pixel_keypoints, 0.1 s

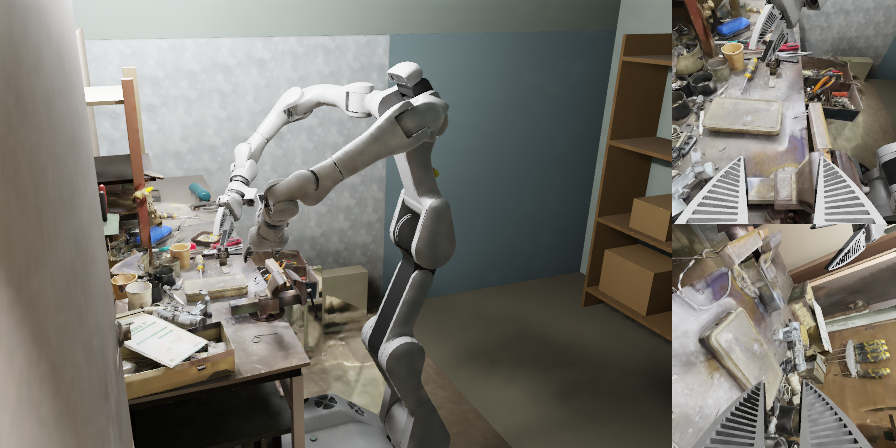R -378 43 1970, -14 71 -69, -32 -69 -65, 37. L -214 90 1706, -25 45 86, 93 -13 34, 75. Base. Camera 863, 0 -94 -34

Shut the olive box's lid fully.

done
